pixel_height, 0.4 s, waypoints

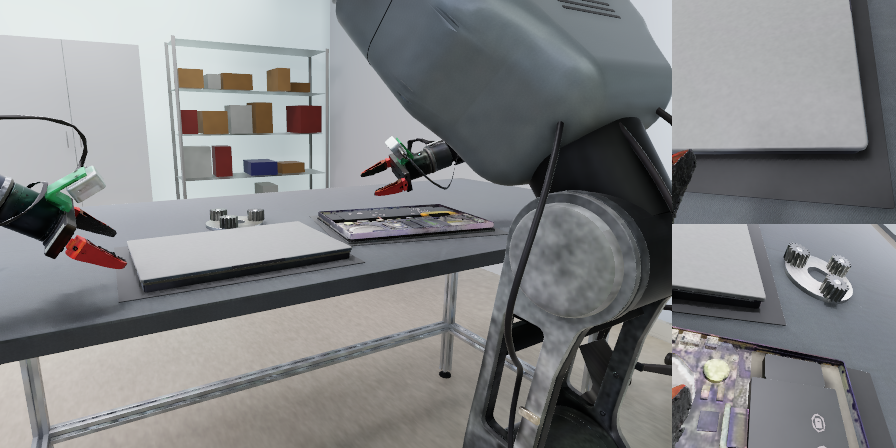R 90 147 1045, -93 34 -12, -24 -35 91, 94. L -329 185 624, 63 56 53, 52 21 -83, 93. Camera 254, 0 23 97, 100 0 0

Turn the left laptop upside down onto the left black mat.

R350205081494504481500 L111248070500500500501
